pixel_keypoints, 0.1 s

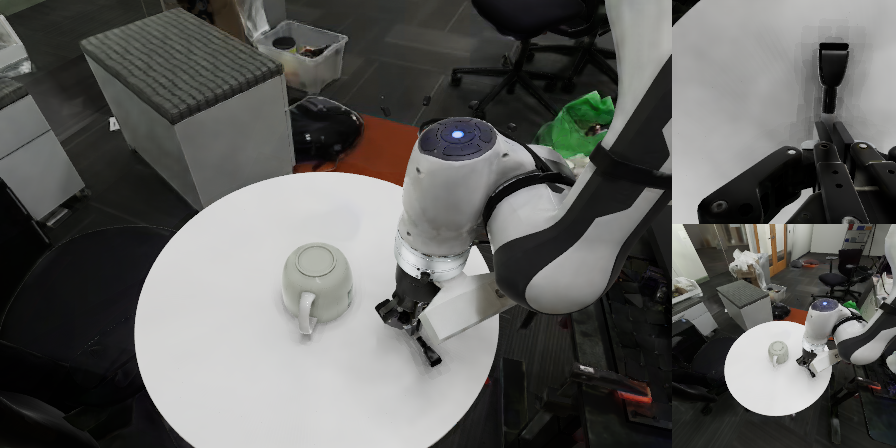R 117 154 654, 1 69 73, -89 33 -30, 9. Camera 610, -2 -69 -72

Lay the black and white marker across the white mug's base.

R599526401592607413580615416
